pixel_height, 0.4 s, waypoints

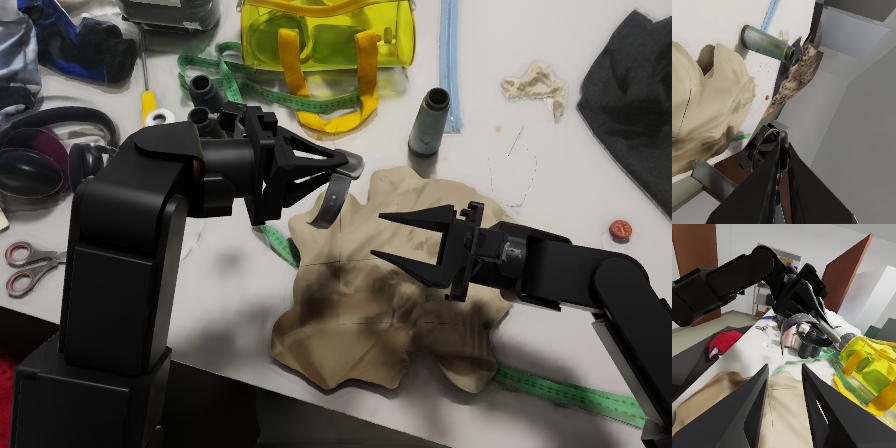R 47 475 170, -97 1 24, 24 -22 95, 37. L -7 431 234, 92 32 21, 20 -88 43, 9. Camera 632, -1 93 36, 100 1 0

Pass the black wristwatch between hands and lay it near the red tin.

R382238154504493500498 L342162202493496489491
